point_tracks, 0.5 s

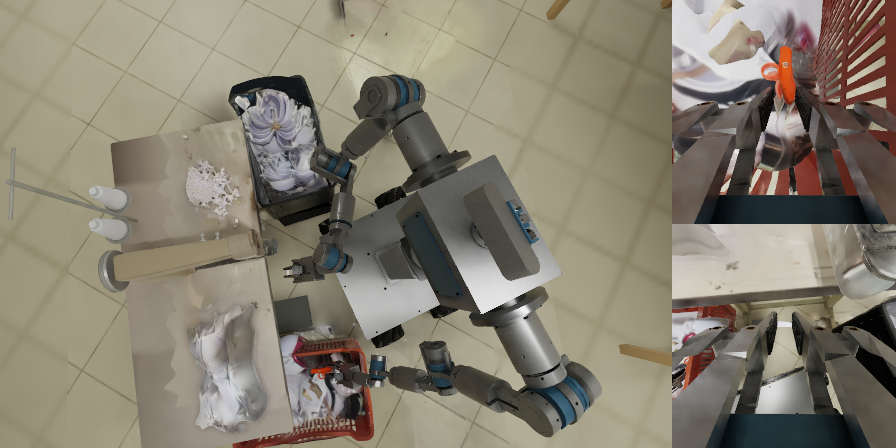R -179 180 1332, -57 18 80, -9 -98 16, 20. L -22 644 1584, -47 22 85, -15 -97 17, 29. Base. Camera 1394, 0 -16 -99
0: (304.1, 270.1, 1.236)
1: (288.1, 277.9, 1.329)
2: (287.4, 267.2, 1.335)
10: (344.4, 374.0, 1.481)
11: (330.2, 364.5, 1.588)
12: (331.8, 376.0, 1.580)
base: (0.000, 0.000, 0.000)

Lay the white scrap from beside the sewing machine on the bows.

0: (308.0, 263.4, 1.239)
1: (291.5, 269.5, 1.333)
2: (291.0, 264.2, 1.336)
10: (342.8, 372.1, 1.505)
11: (329.5, 366.1, 1.609)
12: (330.2, 370.7, 1.606)
